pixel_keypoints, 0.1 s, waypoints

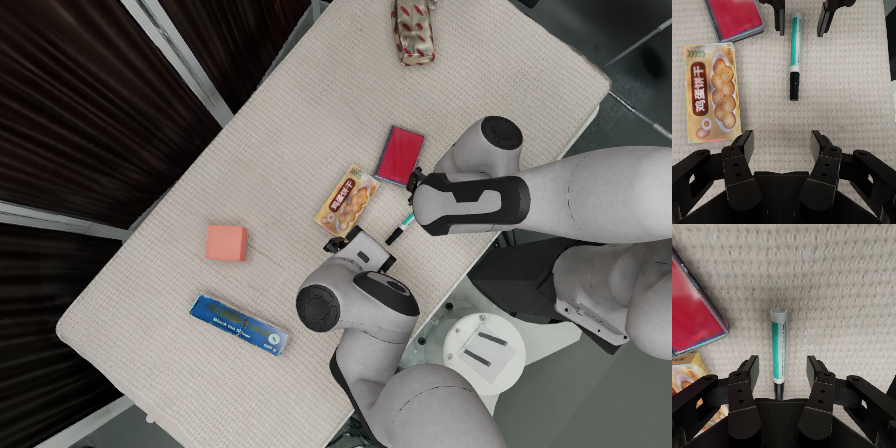R 185 -32 1150, -22 34 91, 73 68 -7, 47. L 55 67 1087, 25 -16 96, 75 66 -8, 55. Camera 1190, 0 -10 -99

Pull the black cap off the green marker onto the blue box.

R609440505575460503596490504 L514571502540567502513532501
